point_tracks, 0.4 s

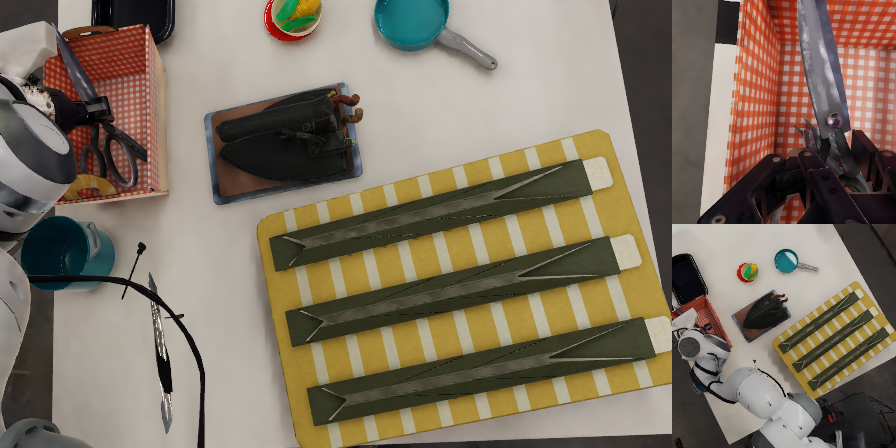R -372 -165 830, 9 -16 98, 97 -19 -13, 34. Camera 784, -18 -16 -97
0: (47.8, 115.0, 0.712)
1: (80.2, 121.5, 0.833)
2: (112.0, 114.0, 0.826)

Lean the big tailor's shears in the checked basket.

0: (53.3, 120.6, 0.721)
1: (93.2, 124.2, 0.840)
2: (105.1, 121.5, 0.837)
